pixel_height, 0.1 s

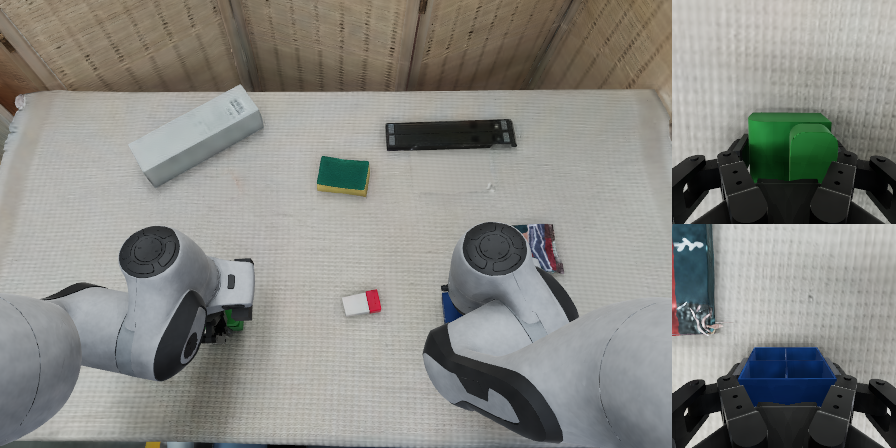R 220 825 184, 15 99 0, 3 0 -100, 60. L -211 837 185, 4 100 0, 3 0 -100, 59. Camera 857, -2 92 39, 100 2 0

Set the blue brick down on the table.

R469311032500500500467 L226313021500500500467
